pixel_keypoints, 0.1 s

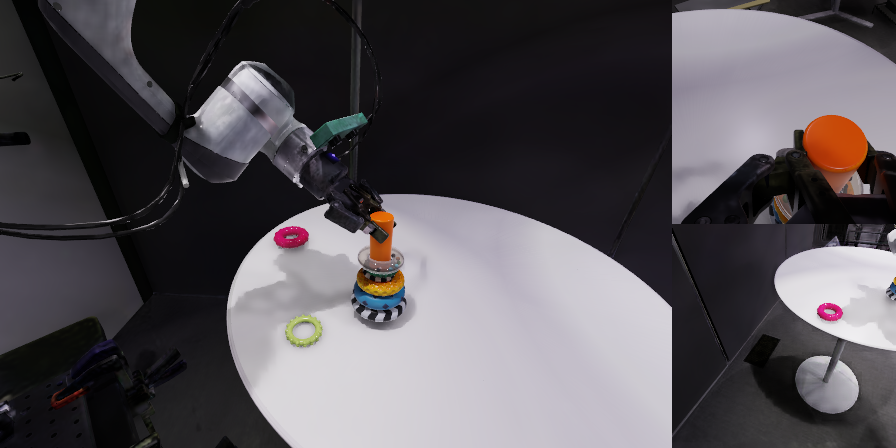R 83 9 498, 75 66 -6, -44 42 -79, 40. Camera 428, -2 -88 -48

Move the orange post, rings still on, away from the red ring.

R496444493551509467547518530
